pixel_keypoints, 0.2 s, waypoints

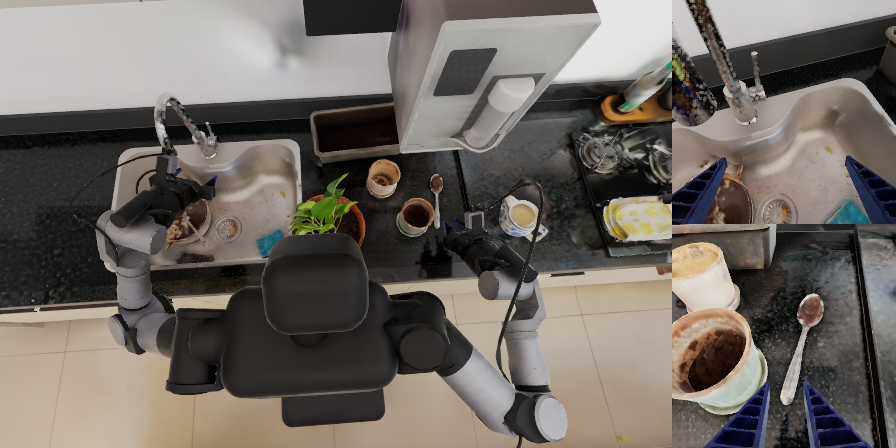R 340 -8 1010, -23 -58 78, 97 -20 13, 29. L -388 -140 946, 18 -59 78, 98 21 -6, 103. Camera 1058, 0 -31 -95

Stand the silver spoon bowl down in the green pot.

R632541509603502505622497506
